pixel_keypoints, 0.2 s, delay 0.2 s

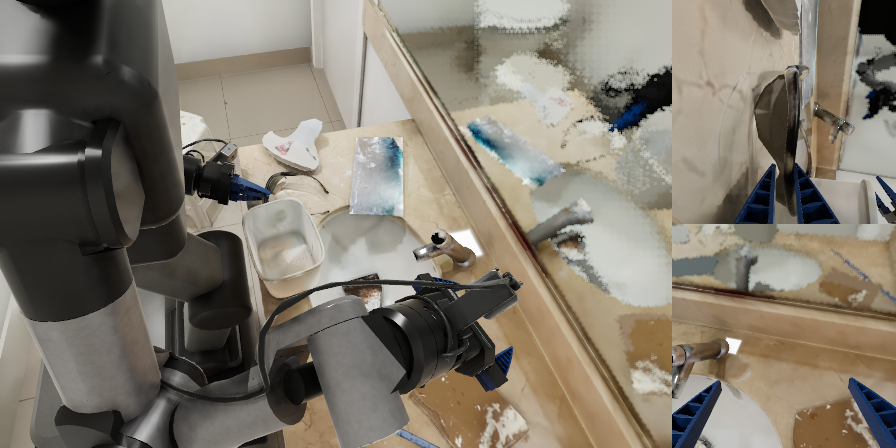R 209 137 551, 71 0 70, 48 74 -48, 101. L -170 -69 901, 95 21 23, 31 -52 -80, 13. Camera 740, 1 -56 -83

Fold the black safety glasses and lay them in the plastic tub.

L378417472432431478431439467
